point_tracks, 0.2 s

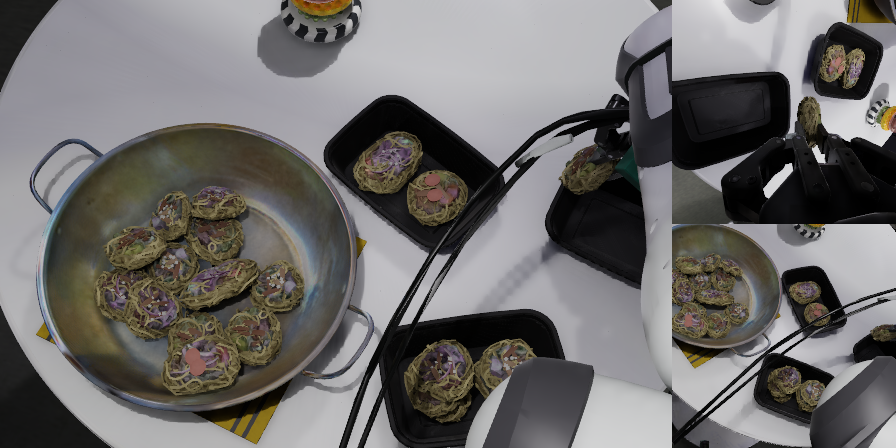R 286 -64 1114, -37 16 91, -76 -62 -20, 20. Camera 1105, 0 -47 -88
0: (684.3, 136.6, 1.005)
1: (620.9, 175.4, 1.118)
2: (594.2, 151.5, 1.111)

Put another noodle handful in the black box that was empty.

0: (703.4, 149.8, 1.029)
1: (628.1, 176.0, 1.139)
2: (615.4, 164.5, 1.134)
